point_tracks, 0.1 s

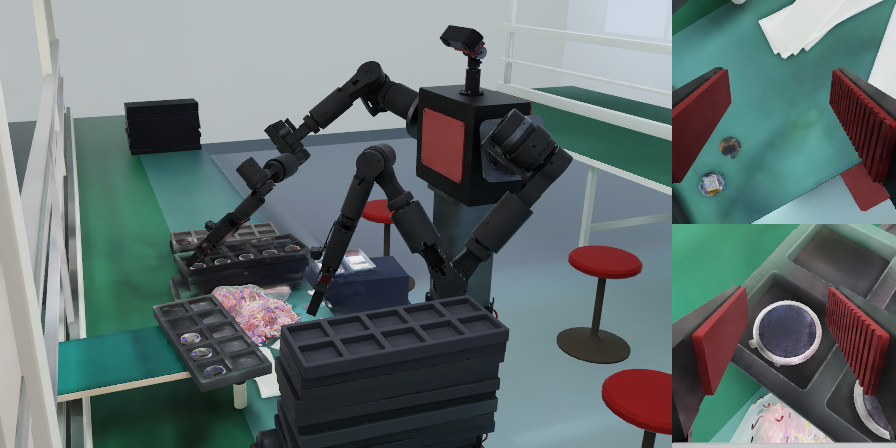R -418 103 2120, -63 55 54, 45 -31 84, 48. L -47 183 1615, -33 86 38, 18 -34 92, 61. Camera 970, 0 -94 -34
0: (218.7, 236.7, 2.055)
1: (190.0, 262.4, 2.091)
2: (203.8, 254.5, 2.148)
10: (332.7, 259.7, 1.569)
11: (319.0, 296.2, 1.652)
12: (311.8, 311.9, 1.578)

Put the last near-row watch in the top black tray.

0: (218.7, 236.6, 2.055)
1: (189.7, 262.5, 2.090)
2: (204.1, 254.2, 2.150)
10: (332.7, 259.6, 1.569)
11: (318.9, 296.0, 1.653)
12: (311.7, 311.9, 1.577)
